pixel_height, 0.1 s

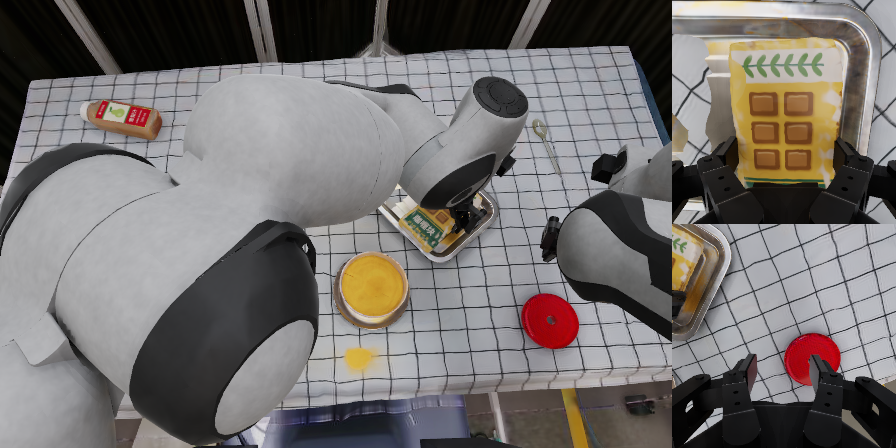R 349 618 195, 0 100 0, 94 0 -33, 46. L 195 744 326, 0 100 -3, 66 -2 -75, 73. Camera 779, 0 93 38, 100 0 0

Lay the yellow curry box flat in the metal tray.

R569259161500500500501 L443206041503502500460
